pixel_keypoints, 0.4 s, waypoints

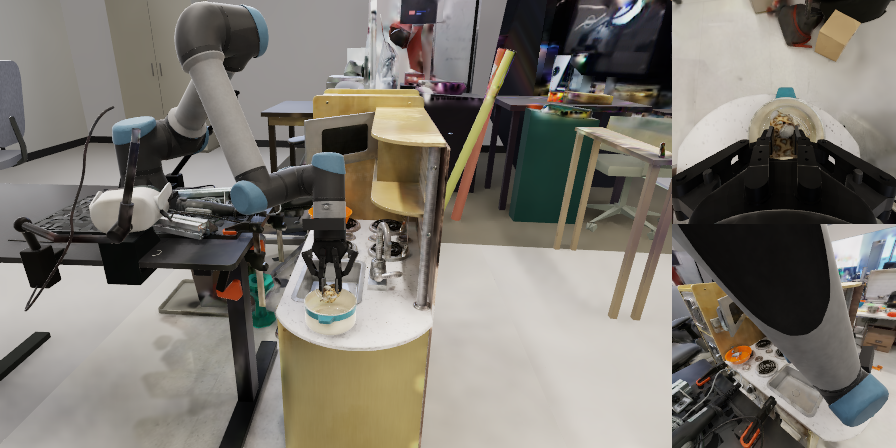R -13 143 994, 2 100 1, -99 1 17, 23. Camera 601, 0 -93 -37

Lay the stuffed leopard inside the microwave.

R480462580499527567491531557
